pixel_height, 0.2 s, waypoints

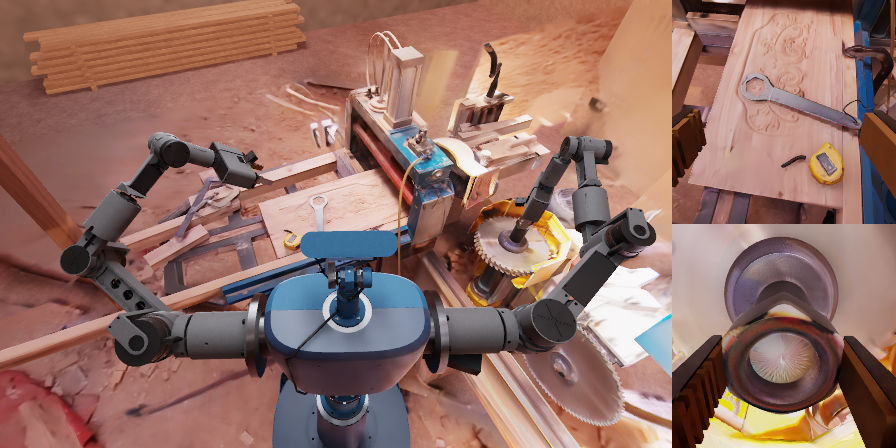R 613 888 777, 0 100 0, 49 0 87, 41. L -209 710 798, 66 65 38, 49 0 -87, 65. Camera 992, 0 76 65, 100 0 0

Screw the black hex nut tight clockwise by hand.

R525220104500520500459 L264175282500500501501
